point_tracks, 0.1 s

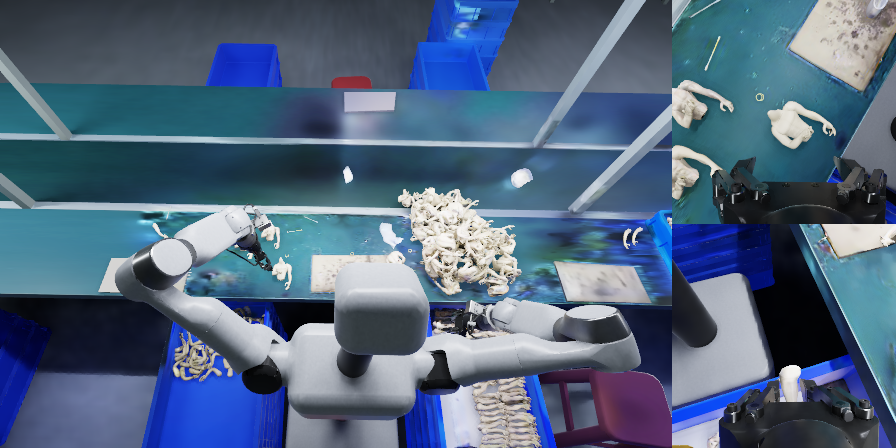R 386 374 1313, -44 35 83, 29 -81 50, 22. L -253 134 1312, 16 46 87, 51 71 -48, 87. Camera 1332, 1 -52 -85
0: (466.4, 322.4, 1.214)
1: (441.2, 332.1, 1.303)
2: (442.8, 321.2, 1.324)
10: (254.5, 247.4, 1.207)
11: (272.8, 272.3, 1.286)
12: (260.3, 249.9, 1.337)

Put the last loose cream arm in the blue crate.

0: (472.7, 332.6, 1.242)
1: (448.0, 339.5, 1.335)
2: (448.4, 334.2, 1.345)
10: (254.5, 247.5, 1.207)
11: (272.8, 272.4, 1.286)
12: (260.3, 249.9, 1.337)
